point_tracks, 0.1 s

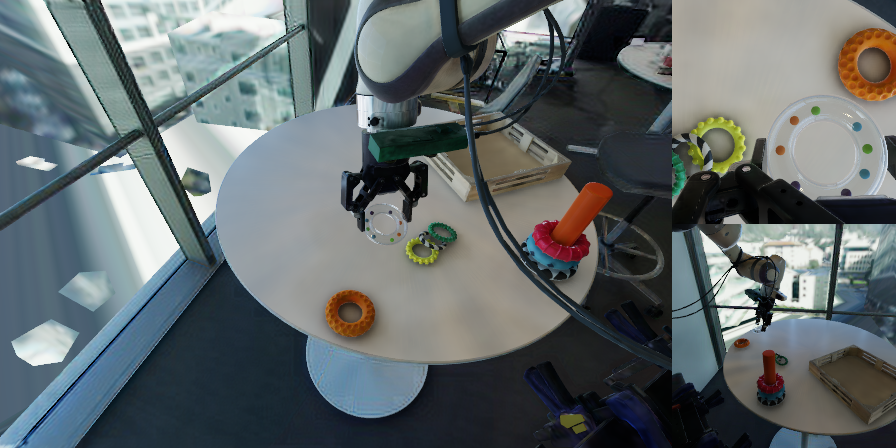R 86 1 571, 6 89 46, -95 18 -24, 84. Camera 537, 0 -69 -72
0: (385.5, 157.7, 0.516)
1: (411.0, 219.3, 0.583)
2: (357.0, 230.1, 0.559)

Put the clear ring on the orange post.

0: (447.5, 135.3, 0.483)
1: (459.8, 207.3, 0.537)
2: (425.0, 213.5, 0.523)
